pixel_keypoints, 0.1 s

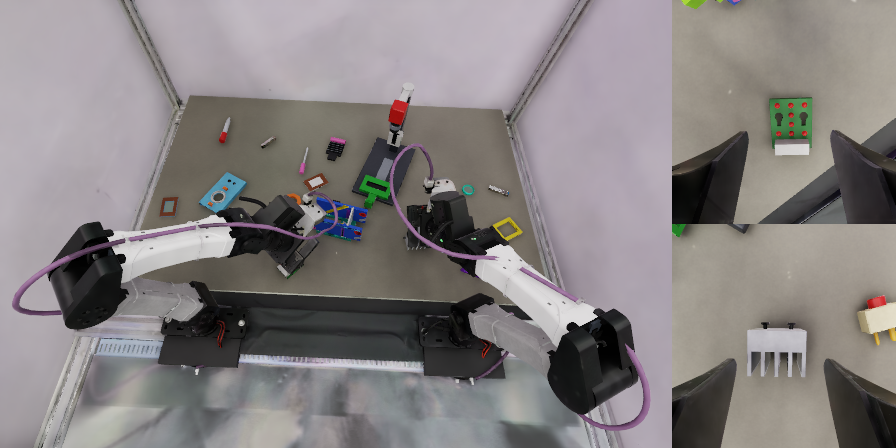R 224 19 892, -10 -26 96, 99 -8 8, 71. L -113 74 880, 34 13 93, 68 65 -34, 69. Camera 869, 2 -49 -87

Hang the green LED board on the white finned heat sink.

R605534500569513500605509500 L430541503468564501443525504
